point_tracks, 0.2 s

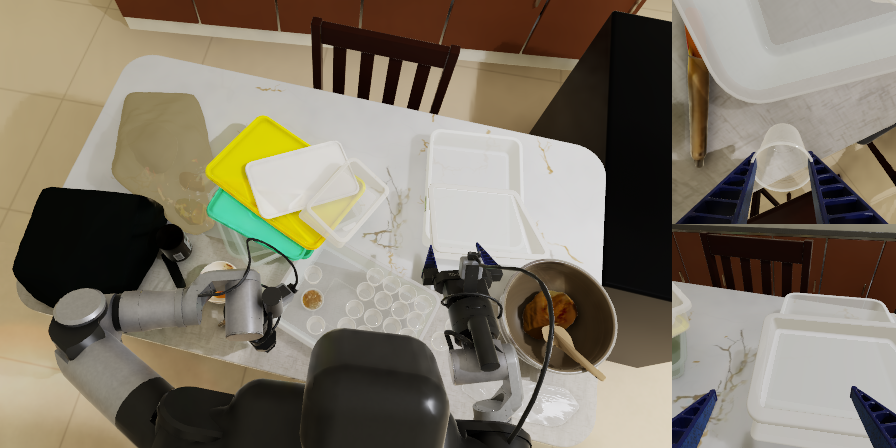R 268 53 1114, -5 -78 62, 100 -5 1, 103. L -184 260 1145, -3 39 92, 70 67 -26, 41. Camera 1218, 2 -38 -92
0: (466.0, 293.8, 1.040)
1: (427.4, 249.0, 1.114)
2: (481.9, 246.1, 1.115)
10: (249.5, 325.8, 1.034)
11: (265.2, 345.8, 1.137)
12: (248.0, 326.7, 1.153)

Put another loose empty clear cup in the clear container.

10: (253.7, 310.5, 1.001)
11: (269.3, 331.3, 1.105)
12: (252.3, 312.5, 1.120)
